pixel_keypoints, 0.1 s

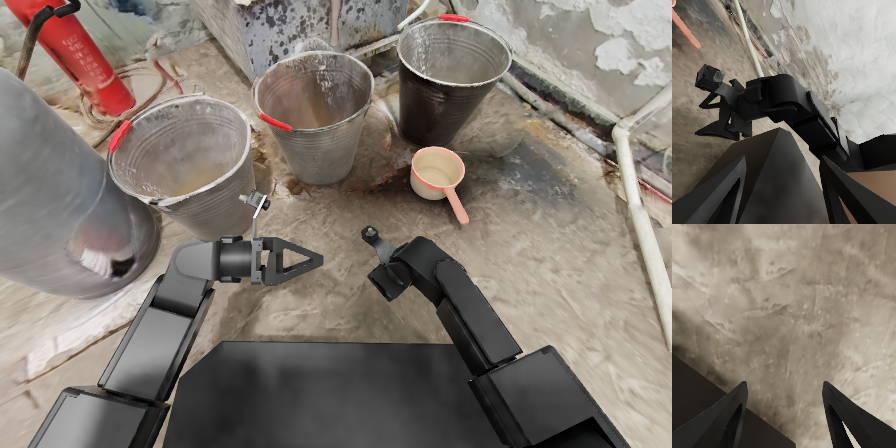R 115 118 661, -12 34 93, 75 -58 31, 58. L -36 55 472, 98 2 18, 18 -5 -98, 57. Base. Camera 823, -1 -50 -87

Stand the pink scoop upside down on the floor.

R570563500540595502563564498 L399552500480555505475550495 B510502492
